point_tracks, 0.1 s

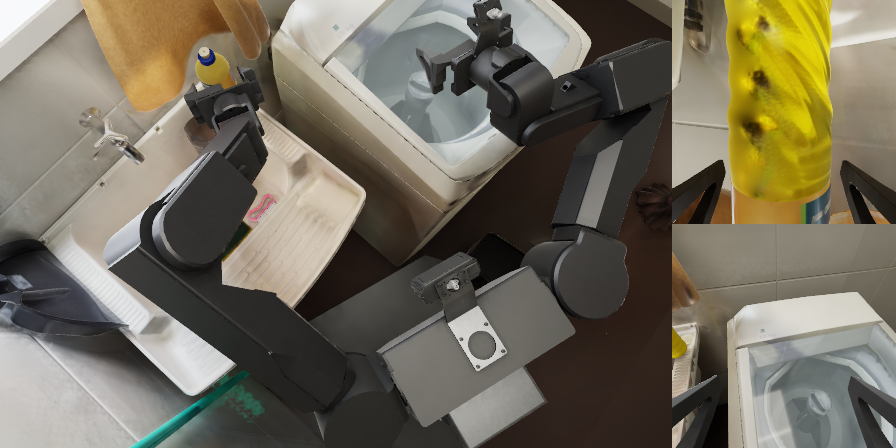R 181 -303 690, -48 -68 56, 85 -53 9, 99. L -232 -282 829, -40 -73 56, -91 41 -11, 89. Base. Camera 1127, 0 -25 -97
0: (497.9, 74.0, 0.623)
1: (416.7, 56.6, 0.684)
2: (476.7, 21.2, 0.695)
10: (233.5, 116.1, 0.762)
11: (191.6, 91.0, 0.823)
12: (243.5, 70.3, 0.835)
base: (0.000, 0.000, 0.000)

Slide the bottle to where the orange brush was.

0: (497.9, 74.1, 0.623)
1: (416.7, 56.6, 0.684)
2: (476.7, 21.2, 0.695)
10: (233.7, 116.5, 0.763)
11: (191.9, 91.5, 0.825)
12: (243.8, 70.9, 0.837)
